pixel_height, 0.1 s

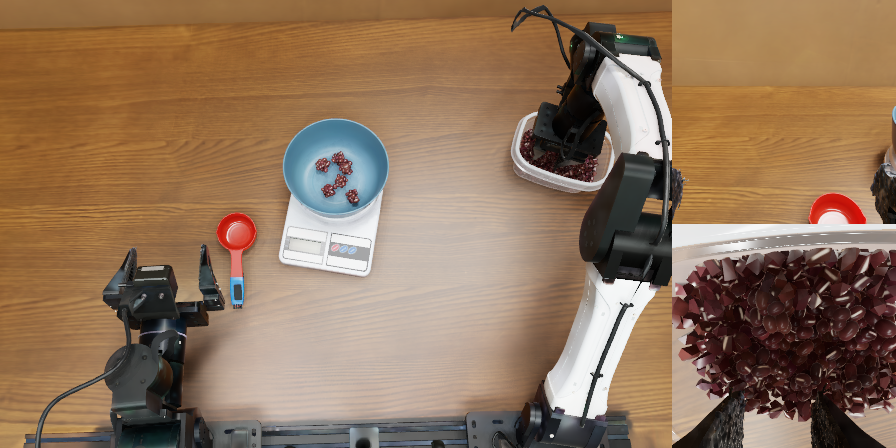R 343 847 417, -2 100 -7, 94 0 -34, 29. L -232 727 212, -6 11 99, 100 1 6, 94. Camera 913, -1 94 33, 100 1 0

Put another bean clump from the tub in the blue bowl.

R544166036499500500501 L169257186500500500500
